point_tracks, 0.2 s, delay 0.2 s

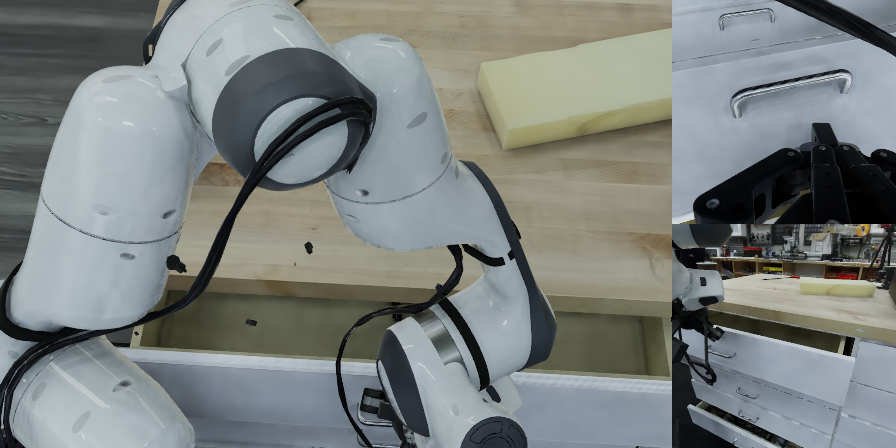R 77 221 1333, -19 3 98, -96 -22 -18, 1. Camera 1298, 0 -62 -79
0: (423.2, 414.9, 1.216)
1: (405.0, 402.6, 1.335)
2: (389.5, 399.4, 1.332)

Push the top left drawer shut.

0: (424.1, 392.7, 1.240)
1: (406.2, 382.4, 1.360)
2: (391.3, 379.3, 1.356)
